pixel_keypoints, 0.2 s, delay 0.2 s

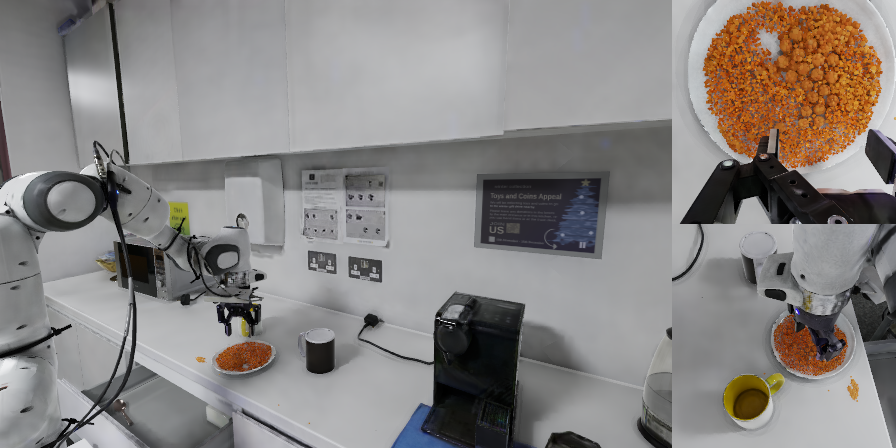R -301 348 1040, 1 99 14, -99 0 13, 70. Camera 552, -2 -99 -14

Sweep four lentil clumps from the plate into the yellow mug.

R404611501420666500393664500
